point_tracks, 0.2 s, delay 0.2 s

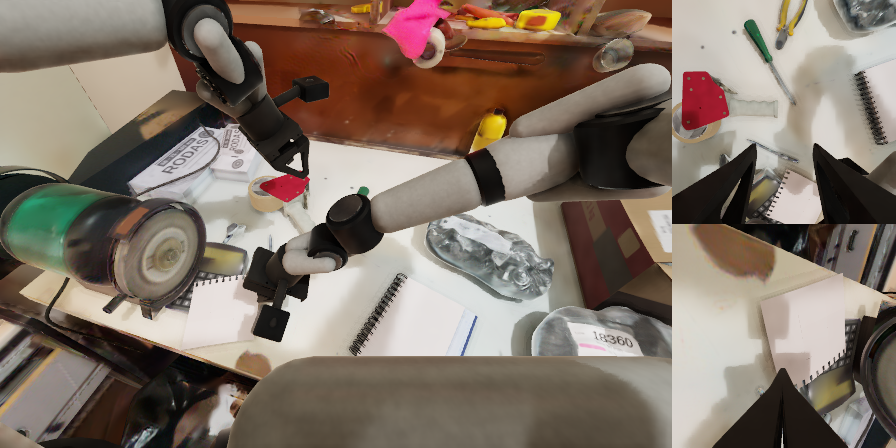R -137 132 502, -55 59 59, -84 -42 -35, 0. L -71 -102 478, 35 46 82, 58 59 -57, 50. Base. Camera 517, 0 -70 -72
0: (290.3, 263.0, 0.431)
1: (266.1, 298.1, 0.505)
2: (255.9, 294.6, 0.498)
10: (254.6, 110.3, 0.379)
11: (305.4, 174.9, 0.458)
12: (285.6, 156.2, 0.498)
base: (0.000, 0.000, 0.000)

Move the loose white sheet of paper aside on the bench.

0: (273.7, 265.9, 0.436)
1: (259.9, 300.8, 0.516)
2: (249.6, 297.5, 0.511)
10: (254.6, 110.3, 0.379)
11: (305.4, 174.8, 0.458)
12: (285.7, 156.3, 0.497)
